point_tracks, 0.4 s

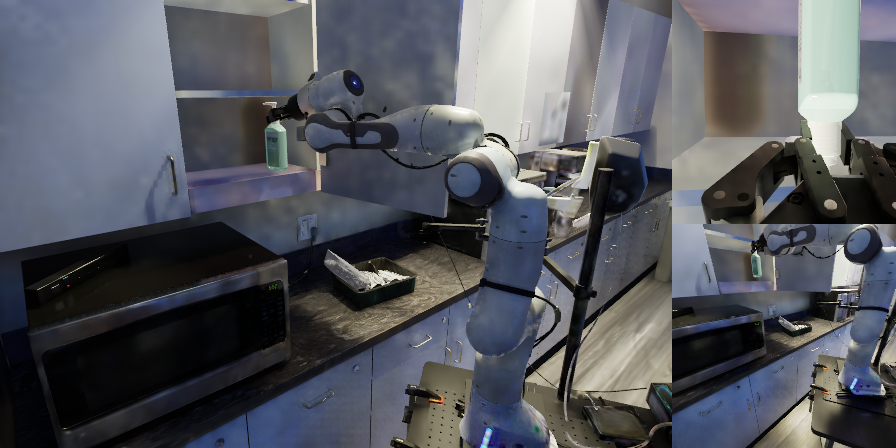R -193 -324 1248, -70 8 71, -68 25 -69, 27. Camera 999, 0 -95 -32
0: (298.1, 108.1, 1.162)
1: (279.5, 118.6, 1.264)
2: (267.5, 119.7, 1.232)

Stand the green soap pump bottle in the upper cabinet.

0: (277.5, 109.1, 1.237)
1: (263.8, 119.5, 1.341)
2: (258.3, 119.7, 1.329)
